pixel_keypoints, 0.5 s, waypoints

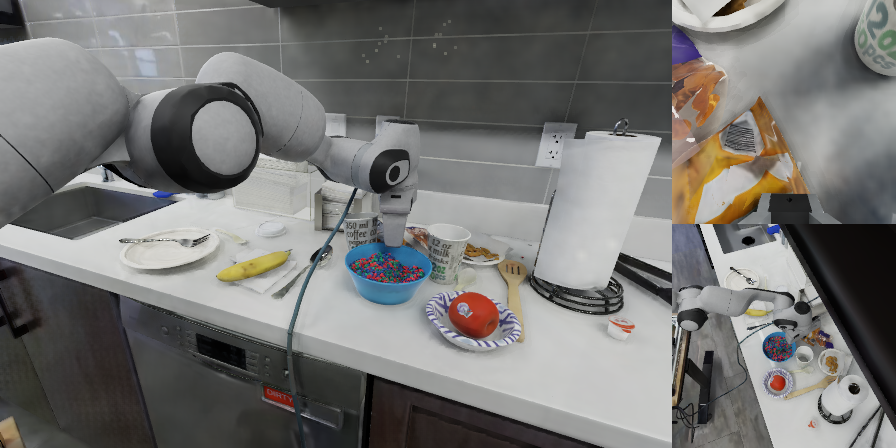R 146 38 832, 5 88 48, -22 48 -85, 0. Camera 400, 1 -92 -38

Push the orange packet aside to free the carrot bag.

R558455505554517506555524506
